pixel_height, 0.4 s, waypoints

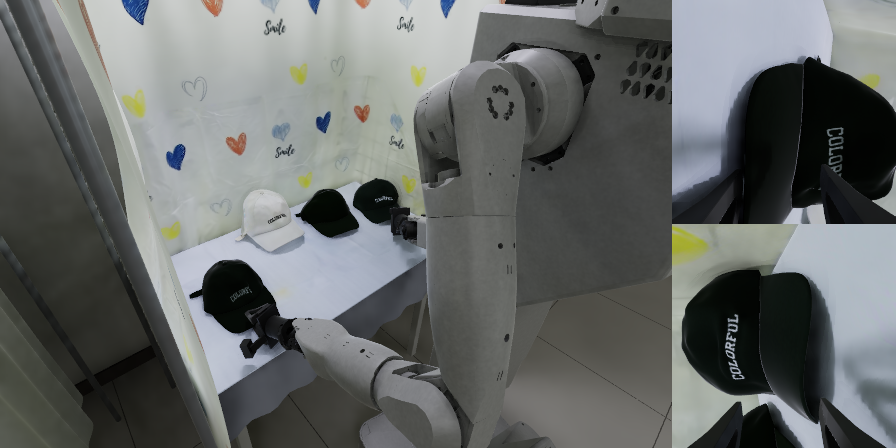R 232 770 1175, -11 36 93, 4 93 -36, 48. L -238 797 682, -77 34 54, -27 -94 20, 47. Base. Camera 826, 0 56 83, 100 0 0

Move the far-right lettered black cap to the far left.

R392218052499503500501 L252319029499499497502 B500500500
